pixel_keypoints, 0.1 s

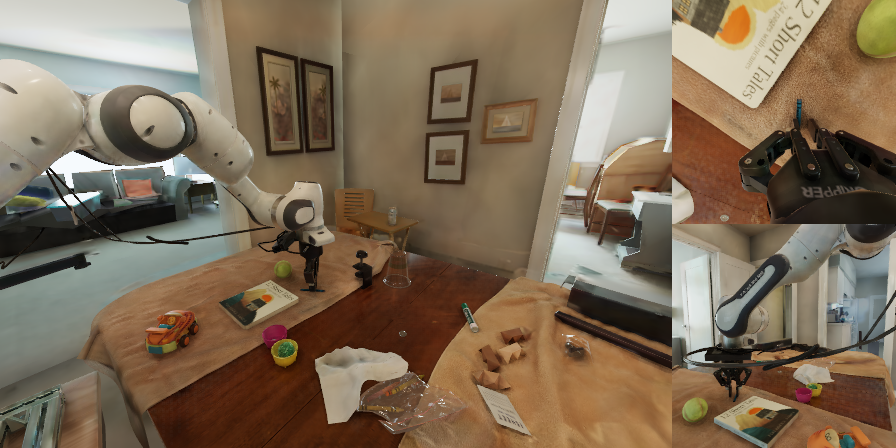R -77 205 887, 2 96 29, 11 -29 95, 22. Camera 476, -1 -96 -29

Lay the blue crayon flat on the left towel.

R476538497476593497478583497
